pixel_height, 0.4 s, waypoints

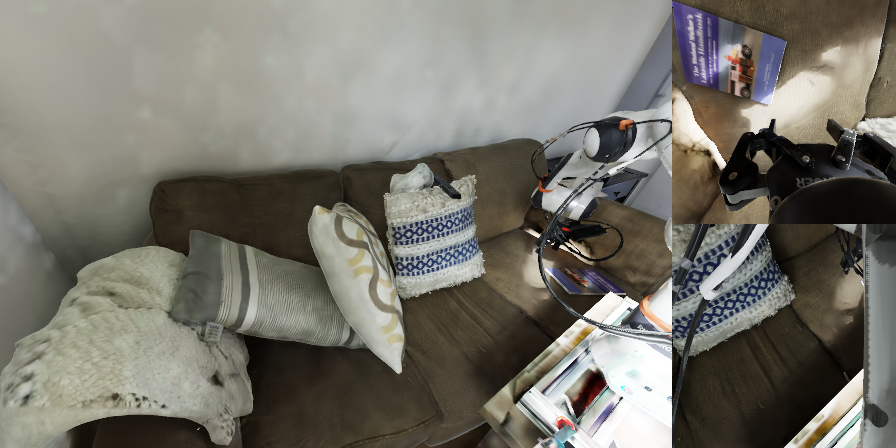R 926 711 892, 2 100 3, -96 3 -28, 88. Camera 986, 2 56 83, 100 -4 0

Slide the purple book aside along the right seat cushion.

R551259202536511510500
